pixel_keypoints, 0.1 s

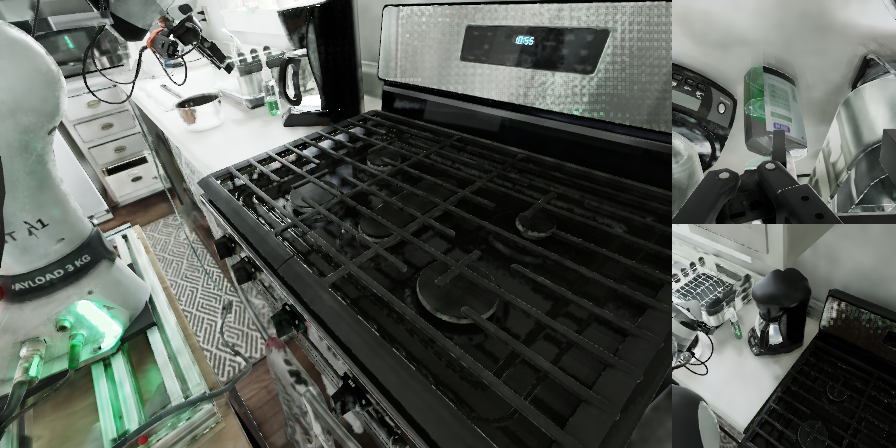R -334 -467 981, 45 37 81, -66 -47 58, 58. Camera 361, -12 -79 -61

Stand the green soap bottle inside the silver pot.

R360213491404254485389251493
